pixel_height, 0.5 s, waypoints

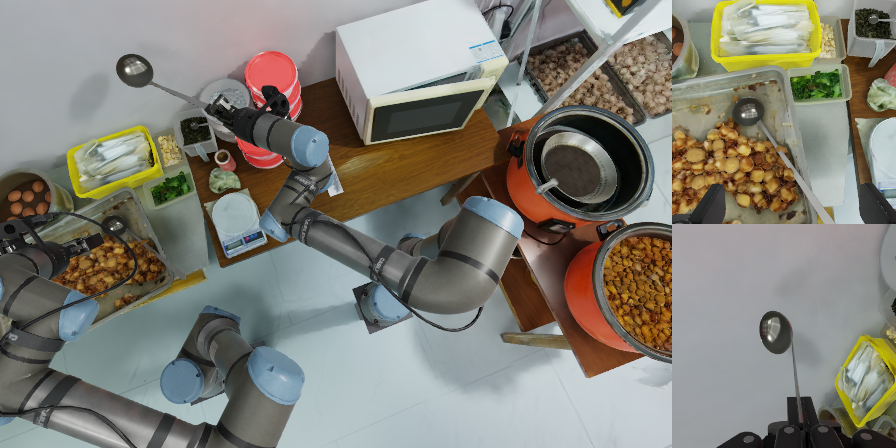R -297 739 485, -81 31 50, 26 95 -17, 4. L -604 817 178, -16 88 46, 94 -1 34, 88. Camera 1242, 0 96 27, 100 0 0

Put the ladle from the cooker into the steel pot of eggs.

R109154416497467493496
